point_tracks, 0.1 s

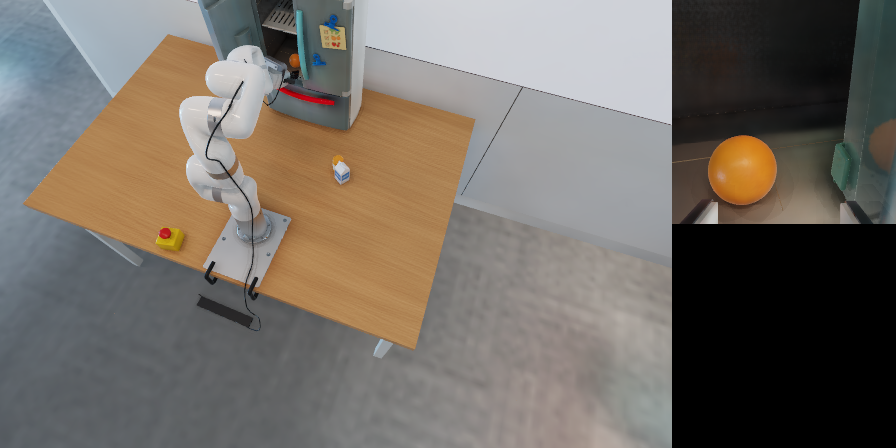R -176 -577 1409, 52 -44 73, 82 52 -26, 62. Camera 1257, -1 -45 -89
0: (268.7, 75.6, 1.321)
1: (280.8, 66.3, 1.420)
2: (298.0, 75.3, 1.399)

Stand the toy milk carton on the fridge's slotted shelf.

0: (264.4, 83.8, 1.296)
1: (277.6, 73.9, 1.394)
2: (294.9, 83.3, 1.371)
